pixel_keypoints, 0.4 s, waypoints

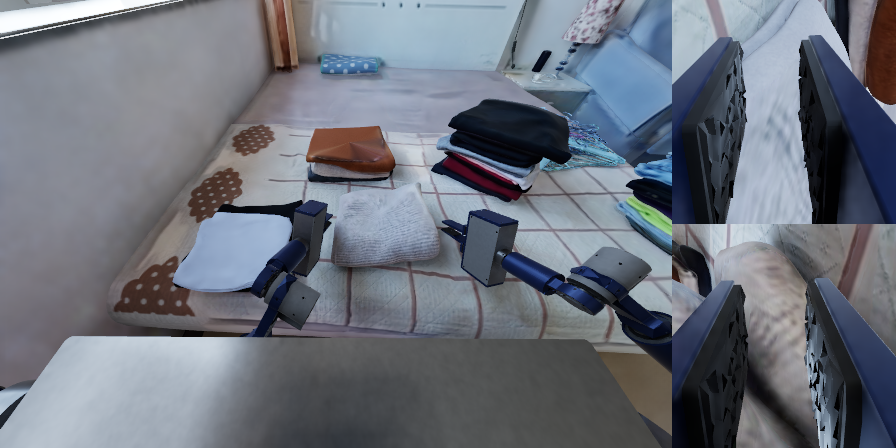R 317 7 616, -19 -36 91, 9 92 38, 16. L -26 -13 617, 28 -34 90, 16 -90 -39, 15. Base. Camera 539, 2 -65 -76

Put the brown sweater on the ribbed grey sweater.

R644511504611480506610493501 L471506502491478503490490497 B500500500
